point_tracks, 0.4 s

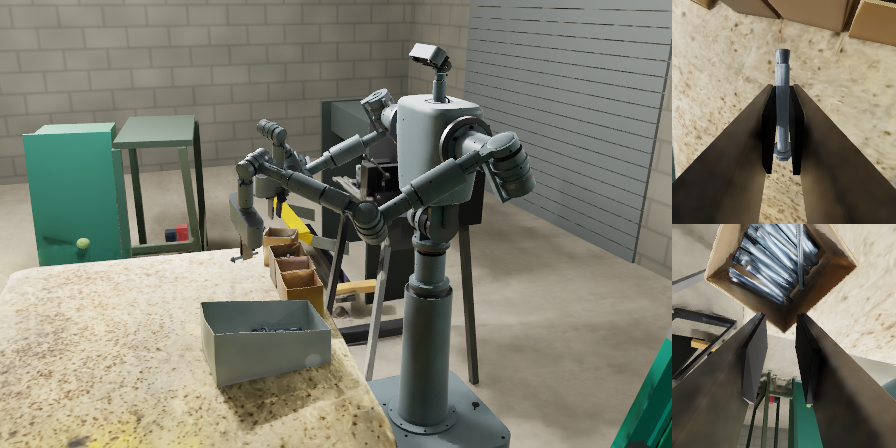R -215 -35 2181, -11 82 56, -85 21 -48, 22. L -263 88 1822, -9 74 67, 49 61 -62, 8. Camera 887, 0 -94 -34
0: (276.5, 184.7, 2.113)
1: (280.0, 212.8, 2.191)
2: (269.3, 215.2, 2.171)
10: (246.0, 223.6, 1.742)
11: (248.4, 257.1, 1.813)
12: (244.4, 250.8, 1.831)

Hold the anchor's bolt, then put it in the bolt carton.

0: (277.0, 185.5, 2.114)
1: (280.5, 213.5, 2.192)
2: (269.7, 216.0, 2.172)
10: (243.0, 223.2, 1.767)
11: (244.1, 254.2, 1.844)
12: (242.7, 249.3, 1.857)
